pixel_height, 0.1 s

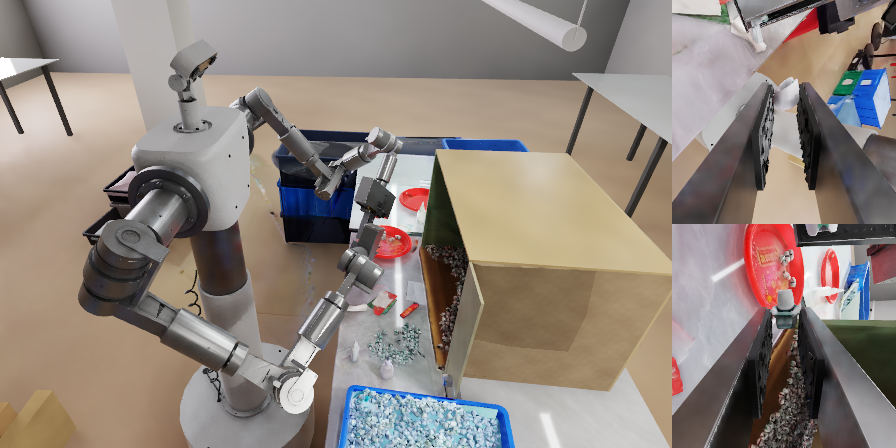R 123 793 1020, 31 51 80, 35 -84 40, 13. L 83 775 1063, -35 71 -62, -53 -69 -49, 12. Base. Camera 967, 0 56 83, 100 0 0

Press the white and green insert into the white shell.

R376244189504497492495 L362236192500500500494 B500500500
